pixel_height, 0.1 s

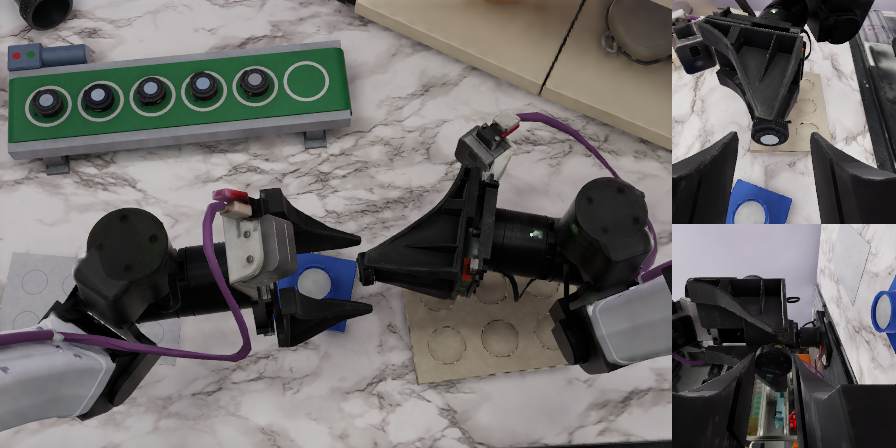R 49 721 239, -98 1 18, 0 100 -1, 30. L 24 716 224, 99 3 15, 15 -2 -99, 55. Camera 853, 1 94 35, 100 -1 0

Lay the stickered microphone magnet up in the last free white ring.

R381259130499500499488 L355267142502499498501
